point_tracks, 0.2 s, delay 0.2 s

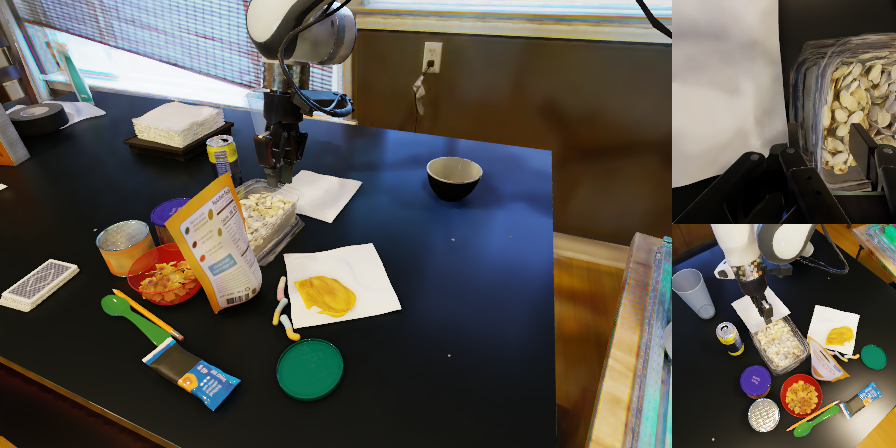R -111 -90 773, -10 93 35, -49 26 -83, 40. Camera 463, -3 -81 -59
0: (283.6, 117.2, 0.731)
1: (289.3, 176.7, 0.798)
2: (270.8, 181.6, 0.748)

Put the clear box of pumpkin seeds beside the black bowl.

0: (283.4, 131.6, 0.740)
1: (288.6, 188.6, 0.809)
2: (270.5, 194.6, 0.760)
